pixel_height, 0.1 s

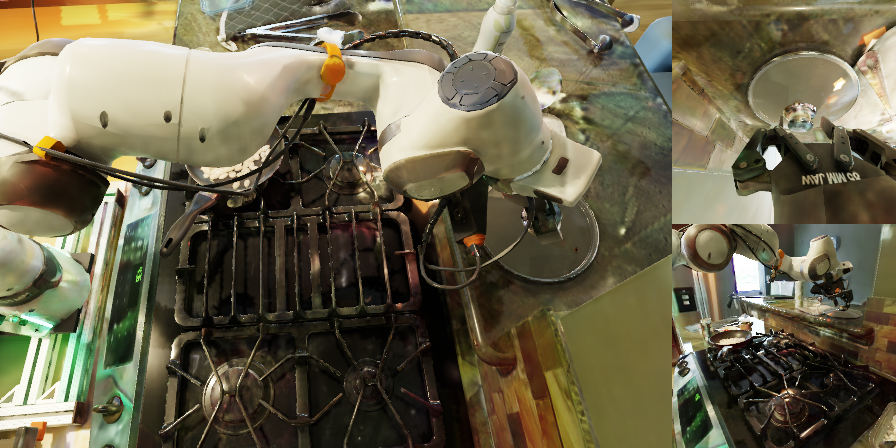R 321 578 318, 56 83 4, -7 0 100, 67. Camera 798, 0 89 46, 100 0 0

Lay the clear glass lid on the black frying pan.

R543214219500500500499
